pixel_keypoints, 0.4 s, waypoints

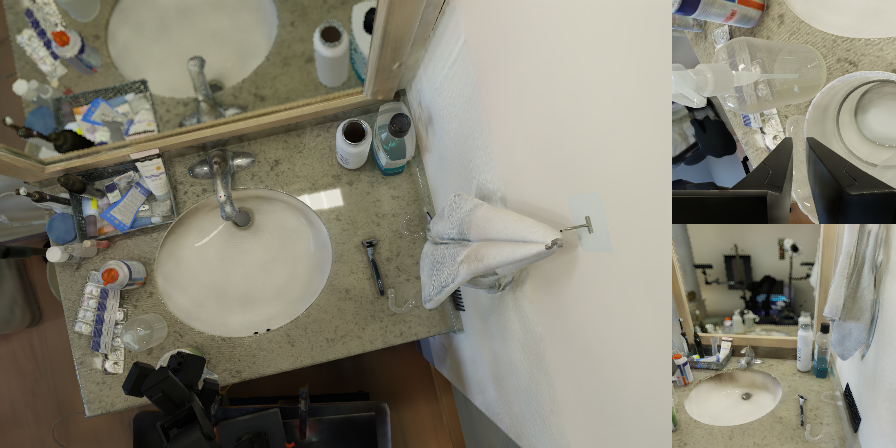R -357 303 1221, -50 -27 82, 74 35 57, 5. Camera 1400, 0 -7 -100

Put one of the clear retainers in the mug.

R352753547332710546340713542
